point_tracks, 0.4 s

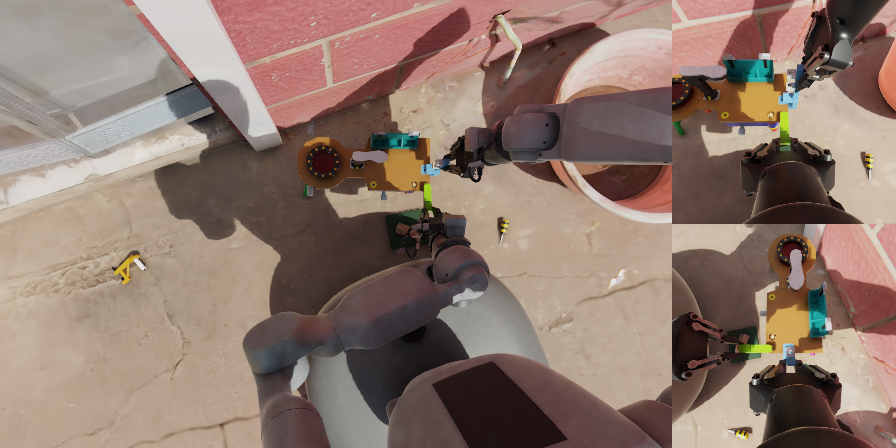R 256 -140 979, -27 5 96, 2 -100 6, 13. L 228 -38 1002, 0 -43 90, 100 0 0, 17. Camera 1142, 0 -5 -100
0: (471.8, 155.3, 0.864)
1: (442.1, 172.6, 0.978)
2: (442.2, 158.9, 0.980)
10: (439.4, 230.0, 0.894)
11: (435.9, 208.4, 1.002)
12: (420.7, 208.4, 1.002)

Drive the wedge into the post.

0: (467.0, 154.9, 0.864)
1: (437.9, 169.5, 0.979)
2: (437.9, 161.2, 0.980)
10: (439.5, 230.0, 0.894)
11: (432.4, 208.4, 1.002)
12: (424.3, 208.4, 1.002)
